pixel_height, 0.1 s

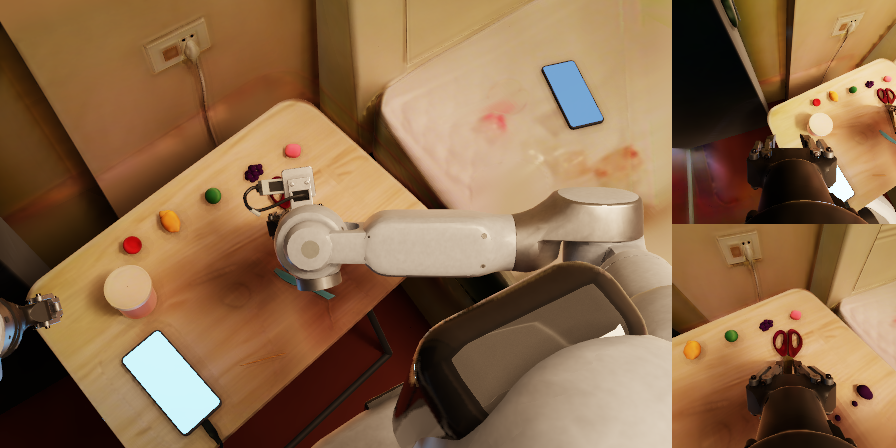R -71 1052 533, -12 82 56, 98 0 22, 19. L -398 895 306, -13 91 40, 95 0 30, 49. Camera 1187, 0 90 44, 100 0 0

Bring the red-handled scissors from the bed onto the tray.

R292216132500499500521 L036313292500500500501
